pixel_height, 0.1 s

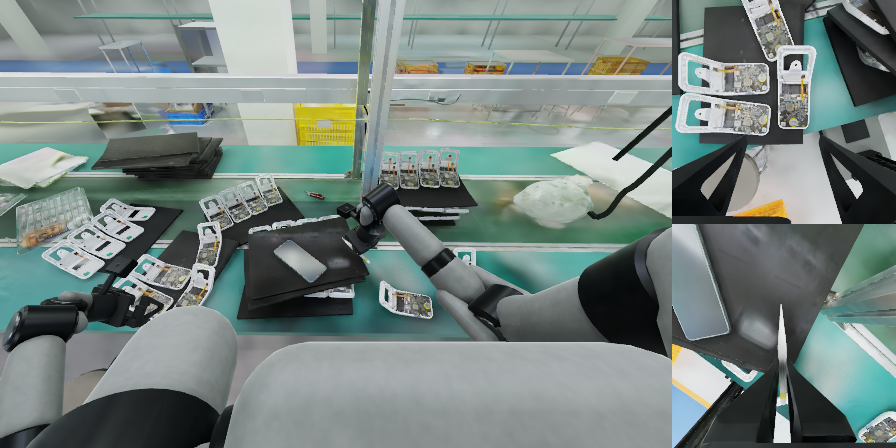R 63 562 440, -21 96 18, 77 5 63, 8. L -486 572 275, 14 85 50, 97 -1 -25, 88. Base. Camera 707, 0 72 70, 100 0 0

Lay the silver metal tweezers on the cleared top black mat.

R346249144498499502492 L145303134500500500502
